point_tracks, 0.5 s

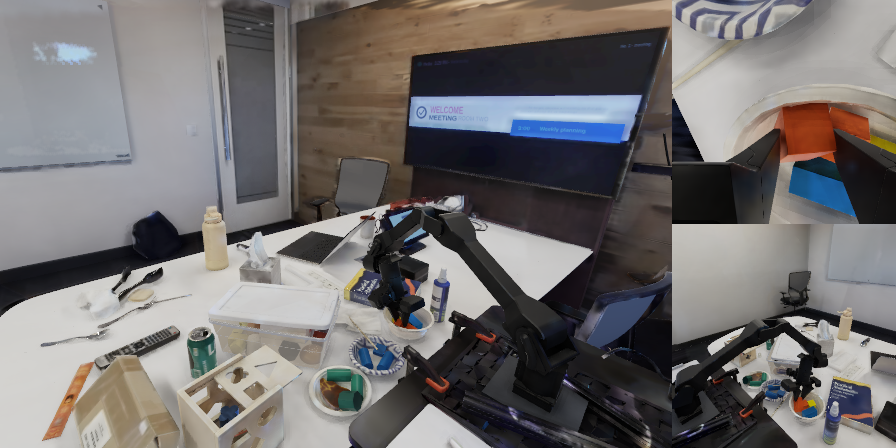R 195 290 986, 23 96 13, -46 -1 89, 28. Camera 649, 3 -94 -33
0: (393.1, 283.3, 0.971)
1: (406.7, 323.4, 0.965)
2: (396.3, 319.0, 1.008)

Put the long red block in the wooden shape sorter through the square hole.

0: (393.8, 274.8, 0.961)
1: (406.6, 314.9, 0.958)
2: (397.9, 311.5, 0.994)
